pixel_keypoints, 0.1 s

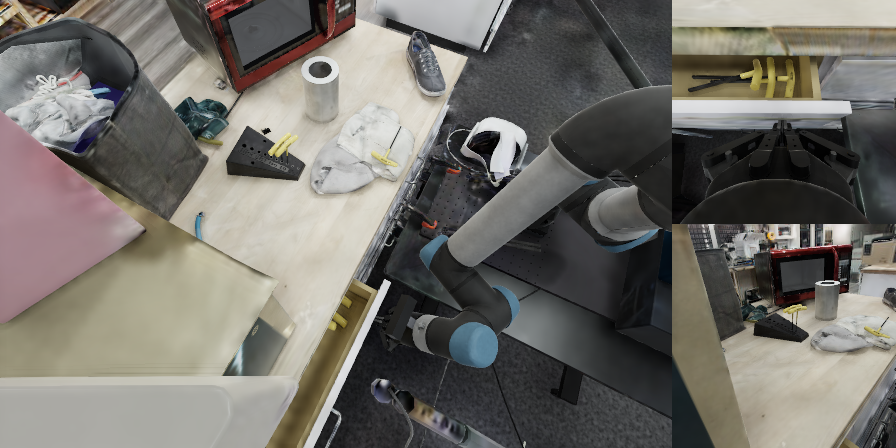R 116 246 841, -48 10 87, 47 -81 35, 1. Camera 798, 0 -40 -92

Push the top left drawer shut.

R559644524525633516527626513
